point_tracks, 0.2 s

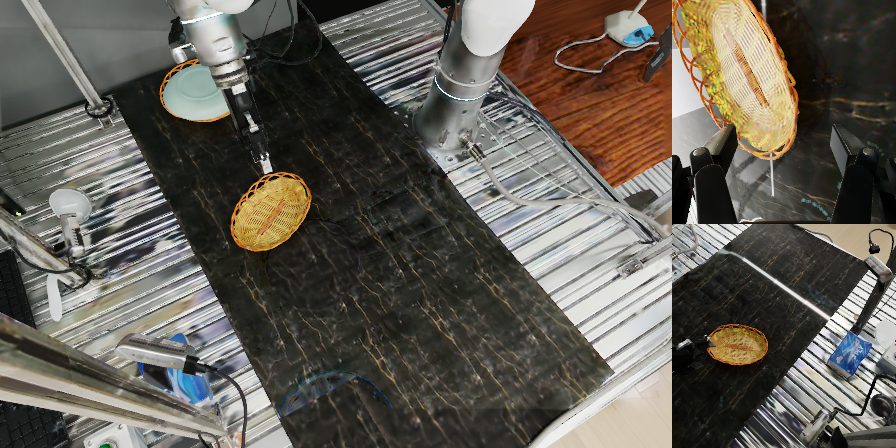R -164 -131 981, 23 81 54, -41 -42 81, 70. Camera 894, 3 -46 -89
0: (244.8, 115.1, 0.916)
1: (268.8, 172.1, 0.944)
2: (257.9, 159.5, 1.017)

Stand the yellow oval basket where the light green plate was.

0: (242.2, 108.5, 0.902)
1: (266.5, 166.7, 0.930)
2: (255.6, 154.2, 1.003)
